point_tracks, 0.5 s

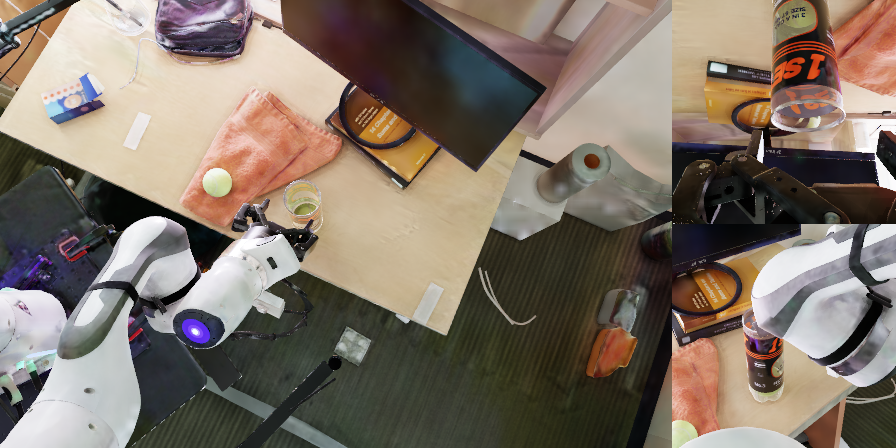R -89 -21 984, 29 -48 83, -90 -42 8, 88. Camera 1208, 0 -21 -98
0: (263.9, 245.2, 0.885)
1: (314.8, 225.1, 0.980)
2: (264.2, 201.5, 0.988)

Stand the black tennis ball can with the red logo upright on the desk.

0: (264.0, 245.6, 0.884)
1: (315.5, 225.6, 0.979)
2: (265.1, 201.7, 0.988)
